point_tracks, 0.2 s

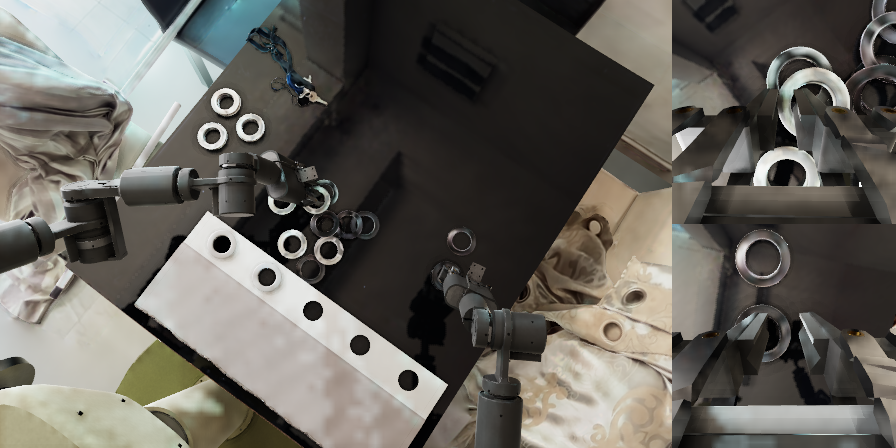R 272 115 1150, 15 -13 98, 91 41 -8, 28. L -55 -81 1216, 33 7 94, 31 93 -18, 13. Camera 1202, 0 -19 -98
0: (467.5, 291.7, 1.032)
1: (452.1, 272.7, 1.152)
2: (472.8, 282.1, 1.148)
10: (290.1, 180.8, 1.104)
11: (314.0, 195.4, 1.213)
12: (309.6, 181.9, 1.219)

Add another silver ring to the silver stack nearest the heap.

0: (467.4, 291.7, 1.032)
1: (451.4, 272.5, 1.152)
2: (473.4, 282.4, 1.148)
10: (289.5, 178.8, 1.089)
11: (313.7, 193.3, 1.199)
12: (309.5, 180.6, 1.205)
